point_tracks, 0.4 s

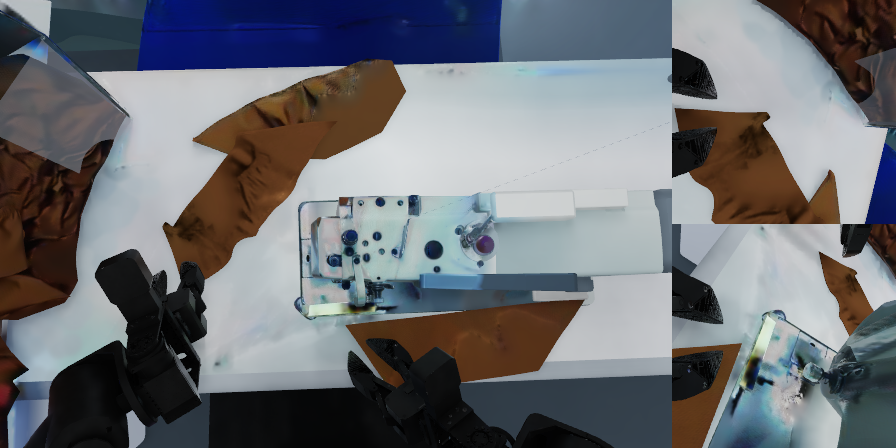R 40 192 804, -51 -33 80, 82 -47 33, 27. L -246 73 807, -23 -40 89, 92 -38 7, 28. Camera 862, 3 -11 -99
0: (411.7, 397.7, 0.709)
1: (350.0, 359.3, 0.796)
2: (375.0, 342.4, 0.812)
10: (170.3, 315.1, 0.701)
11: (189.1, 265.7, 0.809)
12: (159.4, 277.9, 0.806)

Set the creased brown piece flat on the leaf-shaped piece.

0: (411.6, 397.6, 0.709)
1: (349.7, 359.4, 0.796)
2: (375.1, 342.2, 0.812)
10: (172.8, 315.8, 0.713)
11: (191.2, 267.1, 0.821)
12: (161.8, 279.2, 0.818)
